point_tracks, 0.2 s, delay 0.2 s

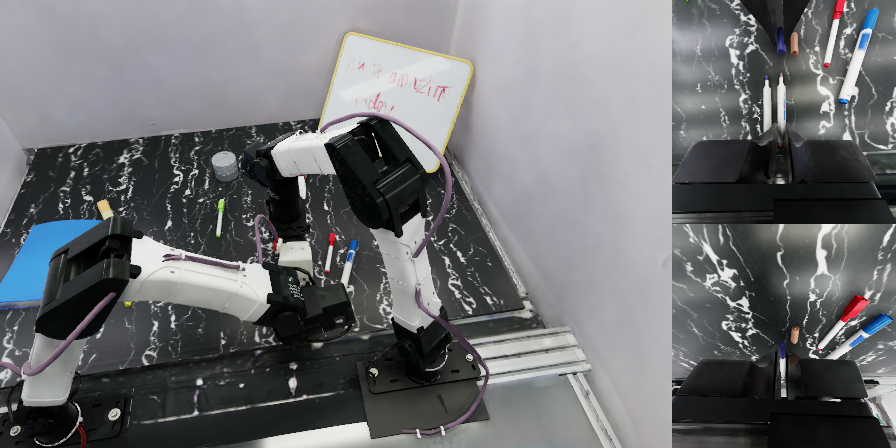R -93 59 923, 1 61 79, 100 -8 5, 11. L -81 166 841, -10 -13 99, 99 -4 10, 11. Camera 765, 0 -67 -75
0: (286.1, 216.3, 0.828)
1: (284.3, 252.6, 0.922)
2: (299.0, 251.4, 0.924)
10: (294.1, 333.7, 0.723)
11: (301.9, 310.0, 0.843)
12: (285.4, 310.9, 0.840)

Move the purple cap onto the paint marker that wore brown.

0: (286.2, 216.3, 0.828)
1: (286.9, 252.4, 0.922)
2: (296.5, 251.6, 0.923)
10: (292.8, 325.7, 0.714)
11: (298.9, 302.7, 0.833)
12: (288.4, 303.6, 0.832)
